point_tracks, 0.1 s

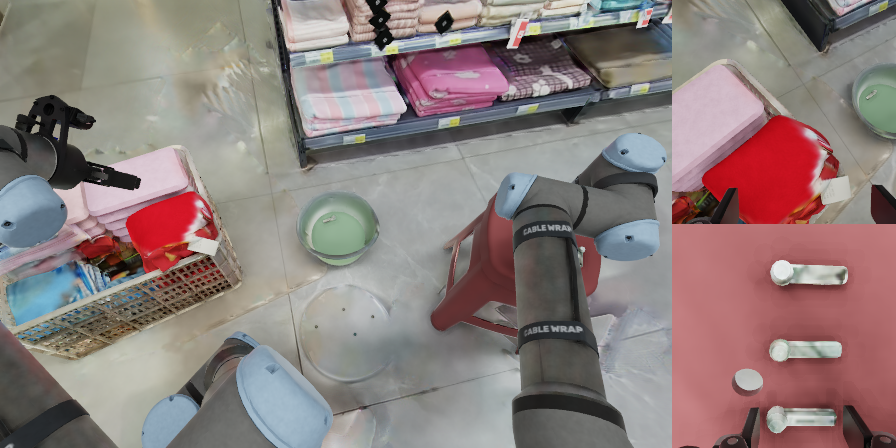R 465 42 829, 0 49 87, -28 84 -47, 59. L -422 -88 702, 14 3 99, 96 24 -14, 87. Camera 1171, 0 -49 -87
0: (568.2, 215.8, 0.724)
1: (539.1, 227.9, 0.847)
2: (538.7, 257.7, 0.810)
10: (64.4, 166.7, 0.583)
11: (143.2, 184.7, 0.694)
12: (94.9, 172.4, 0.709)

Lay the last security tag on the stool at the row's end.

0: (571.9, 206.9, 0.702)
1: (542.0, 221.0, 0.825)
2: (540.6, 250.8, 0.788)
